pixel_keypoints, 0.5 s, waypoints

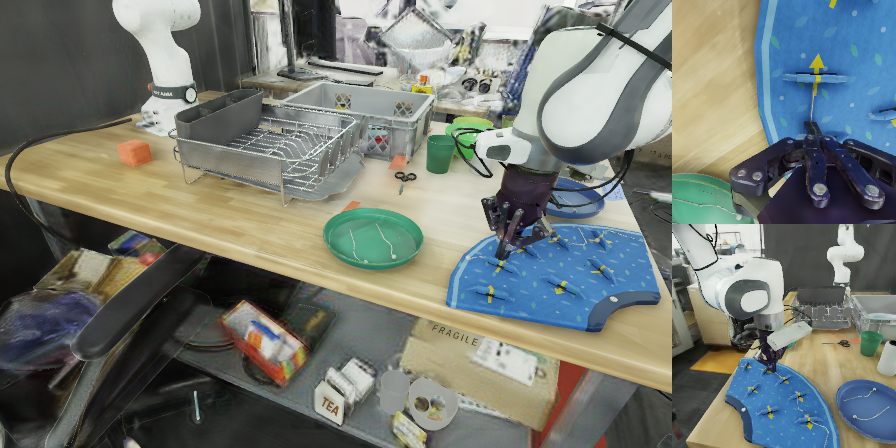R 290 48 655, -4 84 53, 50 48 -72, 1. Camera 414, 2 -84 -54

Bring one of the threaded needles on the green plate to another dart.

R696444516671533511678539517
